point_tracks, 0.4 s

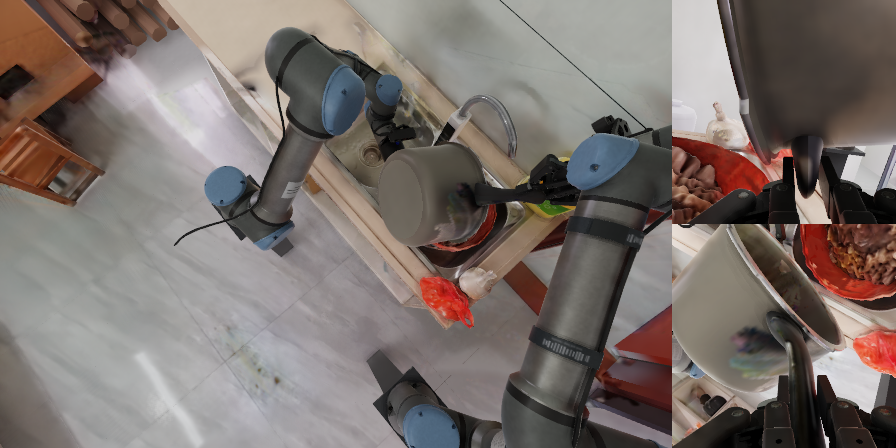R 384 -63 699, -54 21 82, 76 54 36, 21. L 221 -98 1033, 31 91 -28, -92 21 -33, 19. Camera 1819, 0 -22 -97
0: (592.9, 173.7, 0.601)
1: (519.4, 187.1, 0.692)
2: (530.7, 198.6, 0.707)
10: (395.4, 157.1, 1.066)
11: (404.2, 192.5, 1.026)
12: (415.3, 190.1, 1.039)

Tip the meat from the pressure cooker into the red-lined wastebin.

0: (578.1, 171.5, 0.588)
1: (510.6, 189.3, 0.688)
2: (517.0, 194.7, 0.694)
10: (393.5, 155.7, 1.065)
11: (405.6, 190.4, 1.029)
12: (411.4, 188.9, 1.035)
